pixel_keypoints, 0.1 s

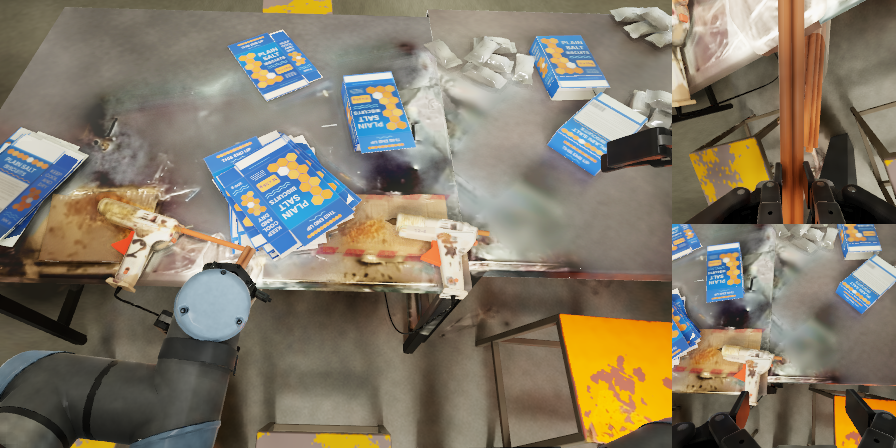R 364 -72 470, -2 6 100, 100 0 2, 87. L -241 204 667, -37 40 84, 85 50 14, 21. Camera 770, 1 -50 -86

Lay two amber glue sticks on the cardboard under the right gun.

L315594539335630532324624540
